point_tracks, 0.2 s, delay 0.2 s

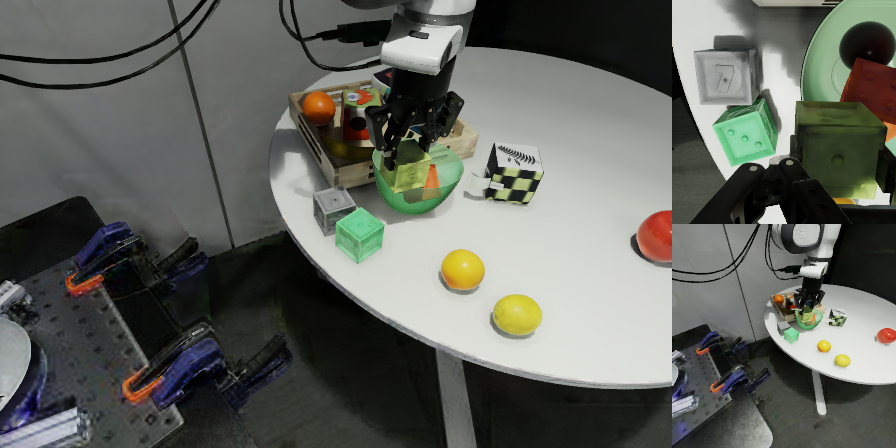R 103 -97 627, -4 69 72, 93 -24 28, 50. Camera 511, 1 -70 -71
0: (419.8, 83.5, 0.541)
1: (384.0, 163.4, 0.617)
2: (425.9, 154.3, 0.637)

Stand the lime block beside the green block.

0: (416.0, 104.4, 0.491)
1: (393.9, 187.4, 0.571)
2: (411.9, 179.8, 0.583)
